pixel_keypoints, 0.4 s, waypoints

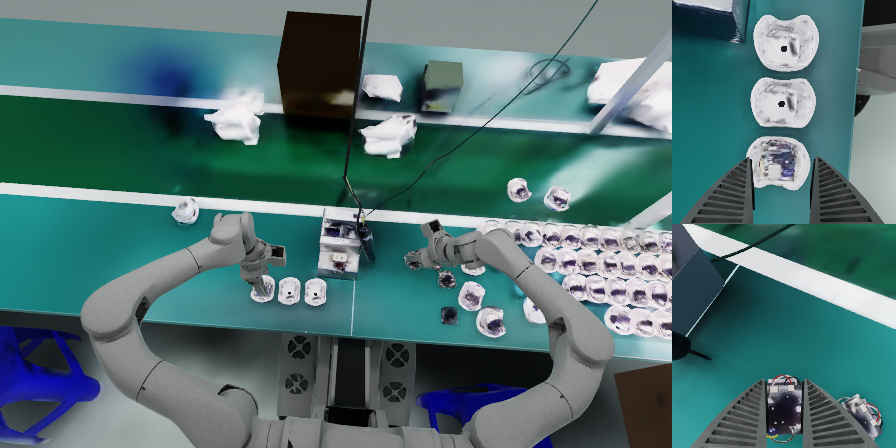R 256 101 1340, -25 12 96, 90 -33 28, 35. L -220 180 1254, 5 51 86, 2 86 -52, 61. Camera 1306, 2 -45 -89

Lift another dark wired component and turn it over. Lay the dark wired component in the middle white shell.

R598561489568564481579559485 L427560511444609493442573507
